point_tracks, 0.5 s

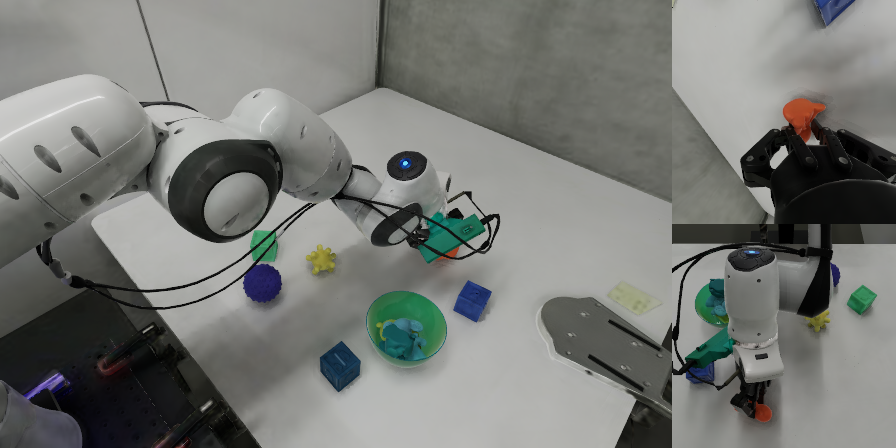R 255 44 957, 39 43 81, -85 51 14, 37. Camera 722, 0 -73 -68
0: (430.9, 220.5, 0.859)
1: (450.9, 236.3, 0.953)
2: (430.2, 248.0, 0.961)

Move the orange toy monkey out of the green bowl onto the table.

0: (431.1, 220.4, 0.859)
1: (458.5, 232.0, 0.950)
2: (423.1, 251.8, 0.963)
